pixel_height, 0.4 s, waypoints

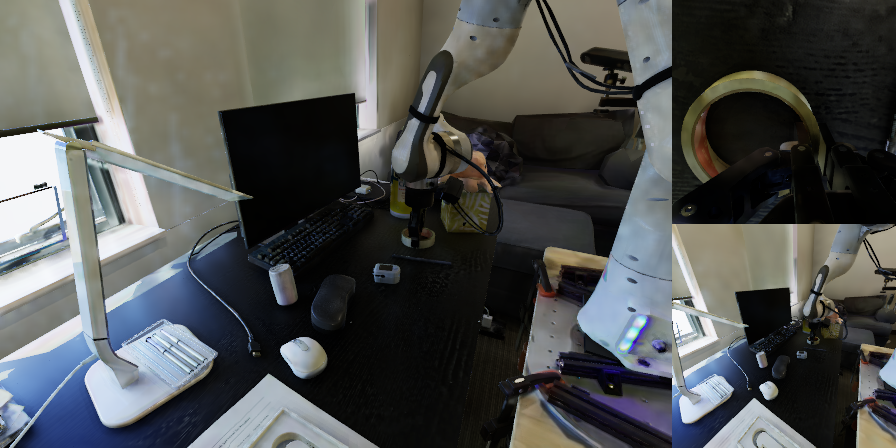R 206 462 843, 0 100 0, -39 0 -92, 11. Camera 482, -2 43 90, 100 4 0

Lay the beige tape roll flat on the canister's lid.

R417188170500500500490
